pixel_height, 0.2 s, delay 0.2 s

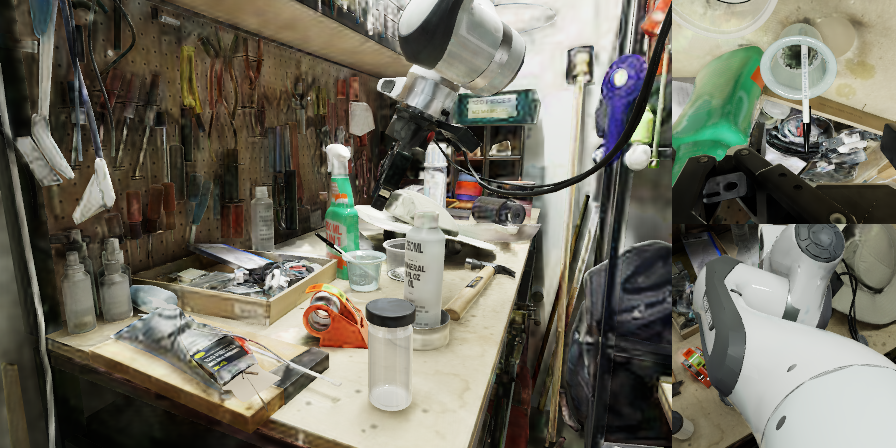R 69 100 728, -42 90 12, -9 9 -99, 83. Camera 264, 0 18 98, 100 2 0

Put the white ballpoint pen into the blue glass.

done
